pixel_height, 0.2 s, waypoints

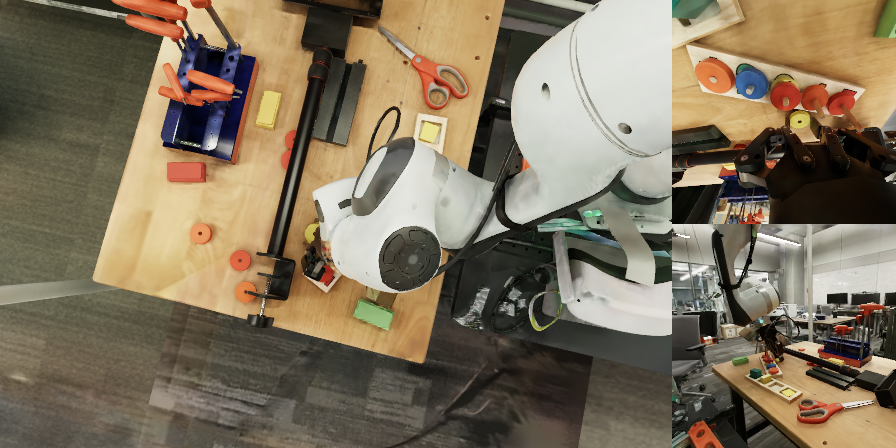R -36 791 61, -31 94 14, -44 -1 -90, 36. Camera 812, 0 100 10, 100 0 0

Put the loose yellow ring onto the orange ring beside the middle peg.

R315233063500488500464
